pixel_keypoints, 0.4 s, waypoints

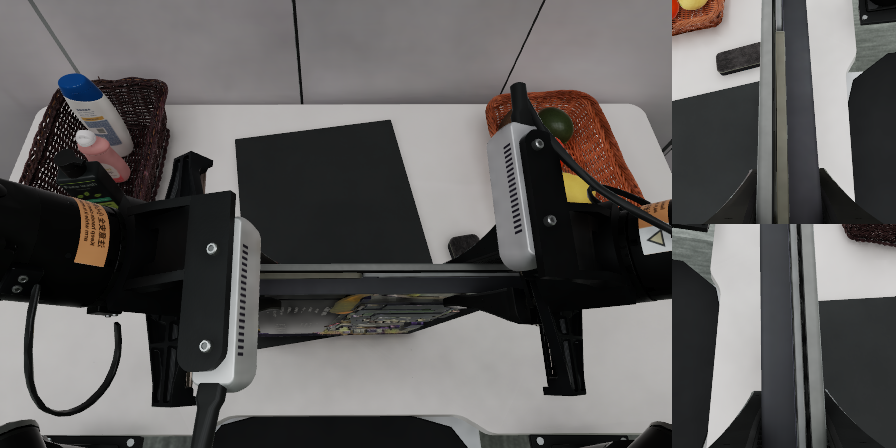R 101 49 376, -65 23 72, -2 -96 29, 23. L -57 48 359, 59 24 77, 3 95 -32, 22. Camera 688, 0 -49 -87

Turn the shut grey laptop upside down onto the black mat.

R779479545621572524619463532 L274501607422598552418502574
